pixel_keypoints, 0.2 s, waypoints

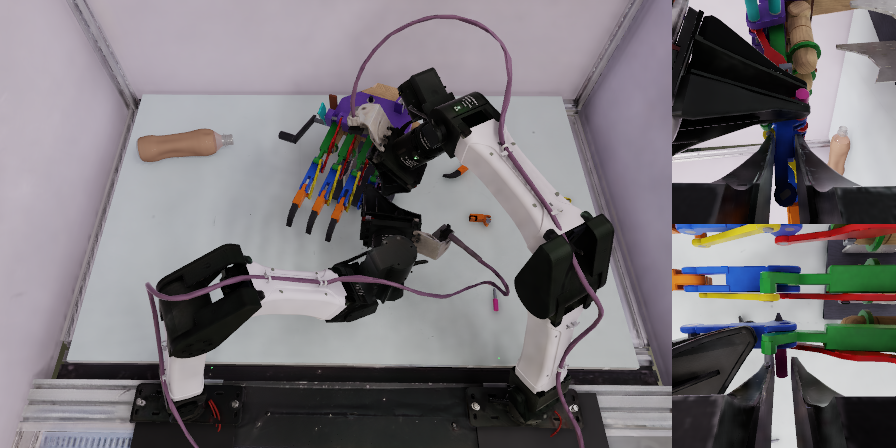R 94 -71 908, -54 27 79, 36 -77 52, 12. L 67 -53 896, 12 -82 55, -1 56 83, 14. Camera 958, -1 -51 -86

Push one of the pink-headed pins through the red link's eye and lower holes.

R598408498552454501556438498 L531541500536462494537452507
